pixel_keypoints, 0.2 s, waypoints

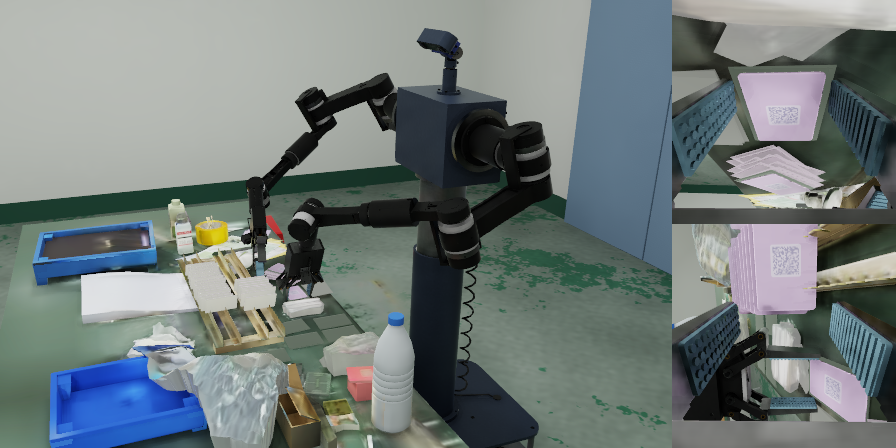R -216 125 1938, 13 73 -67, -16 68 71, 62. L -111 200 1935, -15 69 71, -93 14 -34, 62. Camera 866, 0 -94 -34

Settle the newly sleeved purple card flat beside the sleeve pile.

R423519500427550498425579502 L467562498449605498473599497
